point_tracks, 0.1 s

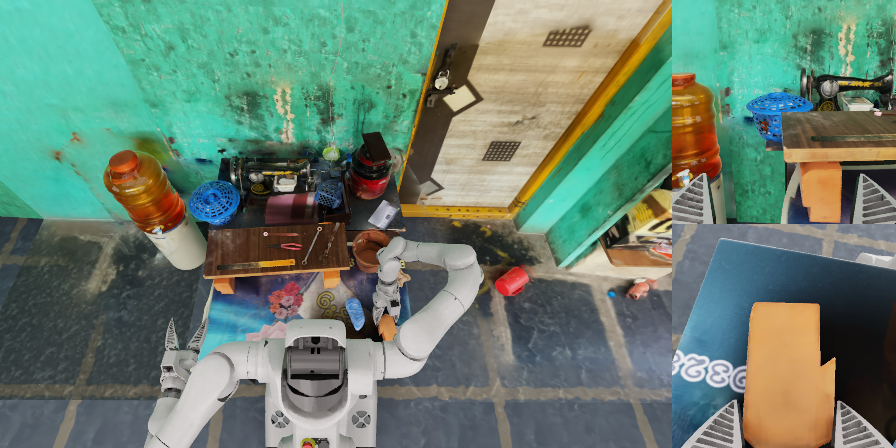R 204 398 1491, 5 79 61, -97 17 -14, 71. L -523 348 1301, -4 -73 68, 100 -2 5, 108. Camera 1507, 3 -51 -86
0: (386.8, 301.7, 1.419)
1: (396.4, 318.8, 1.498)
2: (375.2, 323.5, 1.485)
10: (181.6, 354.0, 1.220)
11: (207.9, 320.7, 1.304)
12: (171.5, 321.8, 1.298)

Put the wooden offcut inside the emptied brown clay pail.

0: (387.0, 301.0, 1.412)
1: (395.8, 318.4, 1.490)
2: (376.2, 322.7, 1.478)
10: (181.6, 354.0, 1.220)
11: (208.2, 320.7, 1.304)
12: (171.2, 321.8, 1.298)
